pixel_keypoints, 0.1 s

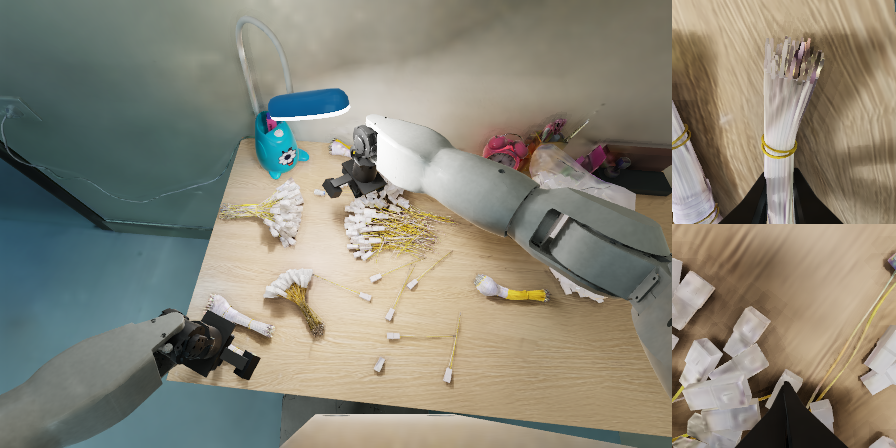R 60 -77 870, -8 49 87, -51 -77 39, 0. L -239 257 702, 3 40 92, -43 83 -35, 15. Base. Head 0 63. Camera 762, 0 -45 -89

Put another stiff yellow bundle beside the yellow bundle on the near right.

R530408504 L366673500382697496395663504 B500500500
